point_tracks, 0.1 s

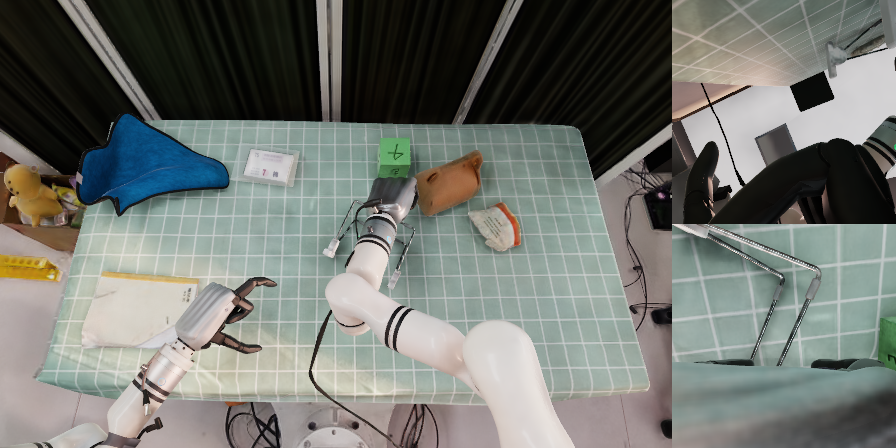R 109 -24 843, -1 29 96, 9 -95 29, 44, tips -19 92 128, -31 128 143, -35 81 90, -47 85 70, -64 83 60. L -128 164 718, 95 23 19, 24 -97 -2, 104, tips 42 64 139, 53 159 136, 46 80 79, 61 79 68, 78 78 56. Camera 847, 1 -38 -93
0: (397.1, 190.9, 0.729)
1: (387.6, 227.0, 0.834)
2: (389.3, 198.0, 0.853)
3: (-0.019, 0.092, 0.128)
4: (-0.031, 0.128, 0.143)
5: (-0.035, 0.081, 0.090)
6: (-0.047, 0.085, 0.070)
7: (-0.064, 0.083, 0.060)
10: (194.8, 303.7, 0.695)
11: (272.1, 282.7, 0.717)
12: (255.8, 350.5, 0.719)
13: (0.042, 0.064, 0.139)
14: (0.053, 0.159, 0.136)
15: (0.046, 0.080, 0.079)
16: (0.061, 0.079, 0.068)
17: (0.078, 0.078, 0.056)

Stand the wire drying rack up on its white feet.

0: (395.0, 196.6, 0.750)
1: (386.3, 228.9, 0.857)
2: (387.5, 204.3, 0.873)
3: (-0.018, 0.093, 0.127)
4: (-0.031, 0.127, 0.142)
10: (194.8, 303.7, 0.695)
11: (272.1, 282.9, 0.717)
12: (255.9, 350.3, 0.719)
